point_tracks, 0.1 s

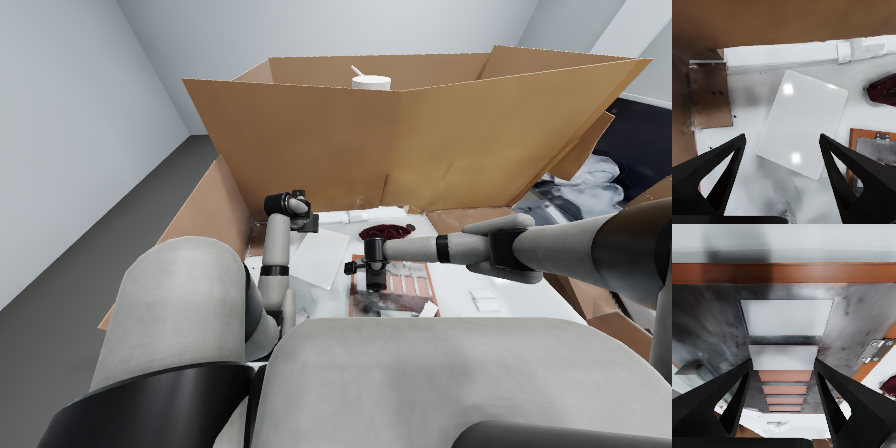R 150 215 708, 15 69 70, 11 -72 69, 73. L -127 12 700, 0 25 97, 100 0 0, 89. Base. Camera 693, -1 -69 -72
0: (375.7, 263.8, 0.624)
1: (376.4, 293.1, 0.676)
2: (375.5, 270.2, 0.740)
10: (295.0, 218.1, 0.584)
11: (316.5, 227.2, 0.700)
12: (287.2, 227.3, 0.700)
base: (0.000, 0.000, 0.000)

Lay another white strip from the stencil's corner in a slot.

0: (375.5, 263.6, 0.625)
1: (376.1, 292.3, 0.679)
2: (375.3, 270.5, 0.740)
10: (295.0, 218.2, 0.584)
11: (316.5, 227.2, 0.700)
12: (287.2, 227.2, 0.700)
